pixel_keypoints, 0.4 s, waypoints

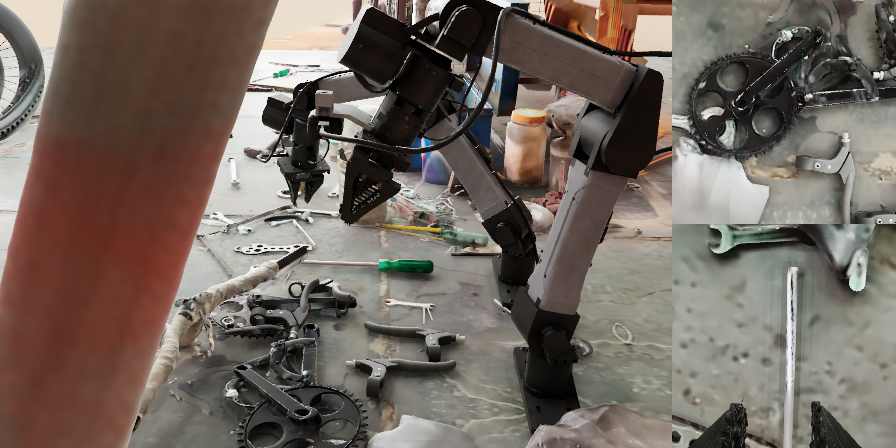R -79 -56 1511, -12 83 55, 93 -10 36, 29. L 22 -30 851, -46 80 37, 10 -37 92, 94. Camera 612, 0 -92 -38

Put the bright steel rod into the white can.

R466434525453508521476503521 L565340500
